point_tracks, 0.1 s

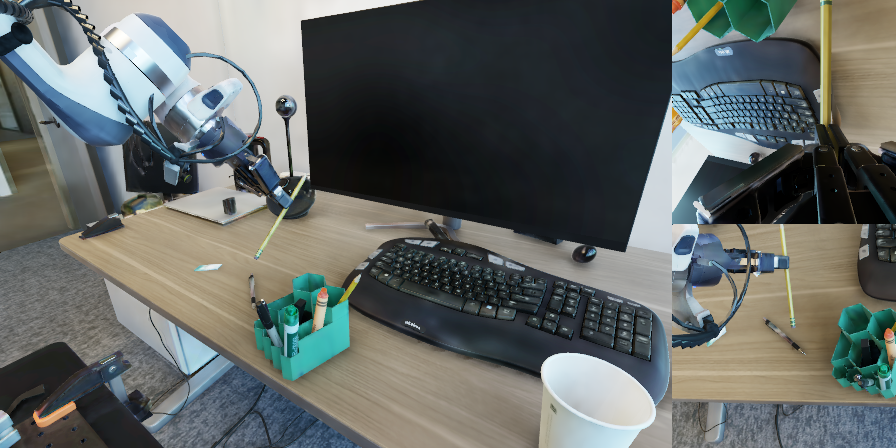R -91 -40 628, 69 67 28, -43 6 90, 6. Camera 388, -4 -92 -38
0: (230.9, 150.7, 0.594)
1: (285.9, 200.0, 0.616)
2: (281.5, 201.8, 0.639)

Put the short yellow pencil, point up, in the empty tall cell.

0: (225.0, 143.3, 0.557)
1: (286.4, 192.7, 0.572)
2: (285.1, 193.2, 0.592)
